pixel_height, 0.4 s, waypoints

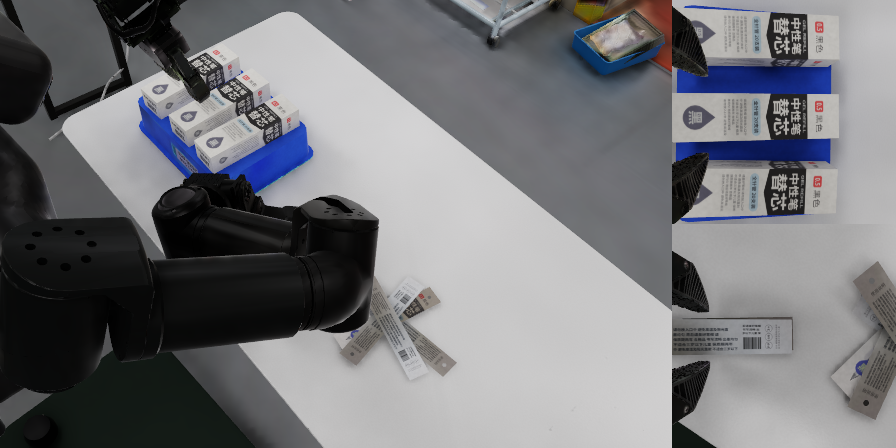R -113 1041 633, 21 98 -6, -23 -1 -97, 45. L -255 902 965, 19 97 17, 67 0 -74, 69. Camera 1064, 0 80 60, 100 -1 0

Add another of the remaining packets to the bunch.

R302280067501536500501 L191092161500500500499
